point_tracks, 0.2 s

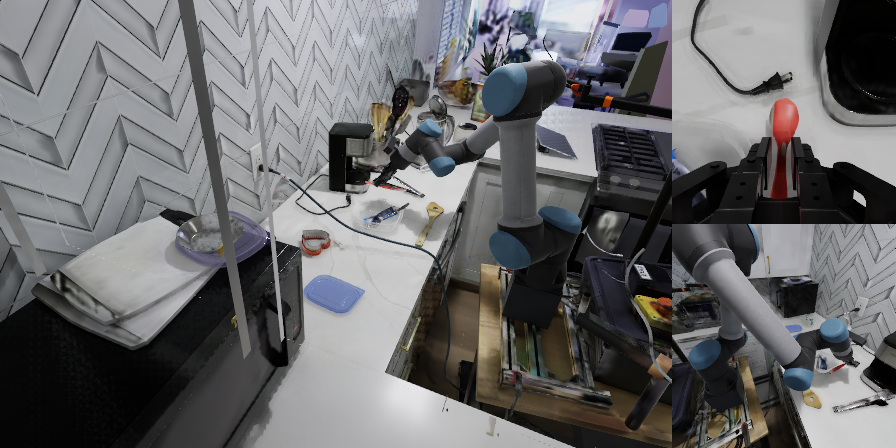R 164 -164 1576, -56 56 61, 28 -57 77, 15. Camera 875, 0 -82 -57
0: (399.5, 160.7, 1.503)
1: (378.0, 183.3, 1.562)
2: (379.8, 178.9, 1.589)

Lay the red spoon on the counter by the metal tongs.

0: (407.9, 158.6, 1.567)
1: (389.3, 182.4, 1.623)
2: (389.3, 180.0, 1.639)
